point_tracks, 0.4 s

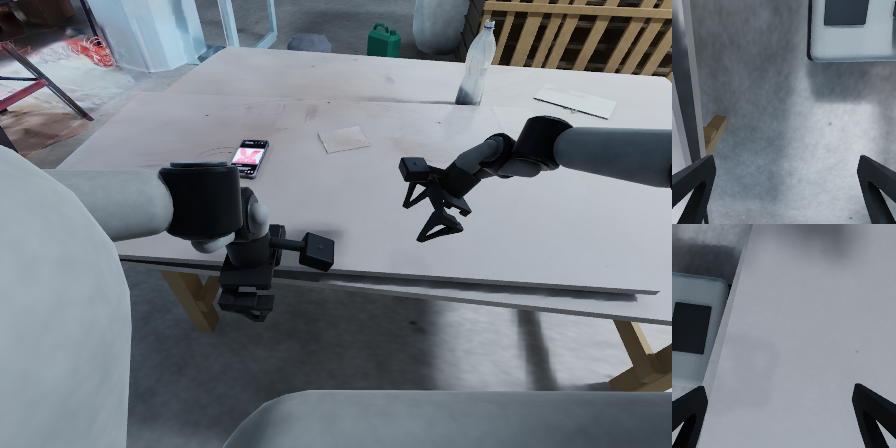R 154 -8 642, -54 63 55, -14 -72 68, 89. L -110 99 504, 2 70 72, -2 72 -70, 89. Base. Camera 542, 0 -69 -72
0: (462.1, 175.5, 0.575)
1: (424.6, 241.0, 0.605)
2: (407.4, 201.0, 0.679)
10: (246.7, 236.4, 0.418)
11: (256.8, 322.5, 0.466)
12: (269.4, 260.9, 0.542)
base: (0.000, 0.000, 0.000)

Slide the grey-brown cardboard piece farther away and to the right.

0: (462.1, 175.4, 0.575)
1: (424.7, 241.1, 0.604)
2: (407.4, 200.8, 0.679)
base: (0.020, -0.001, 0.007)
